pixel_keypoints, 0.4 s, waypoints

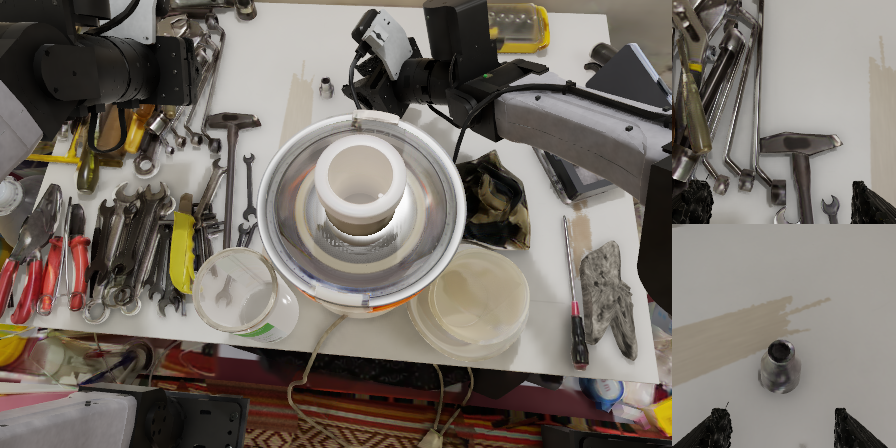R 31 -214 641, -72 -23 66, 50 -83 26, 42. L -195 -183 511, 9 -33 94, 99 7 -8, 56. Camera 600, -4 -33 -94

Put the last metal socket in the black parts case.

R580278499499297486521248489 L281272499371274499306270500
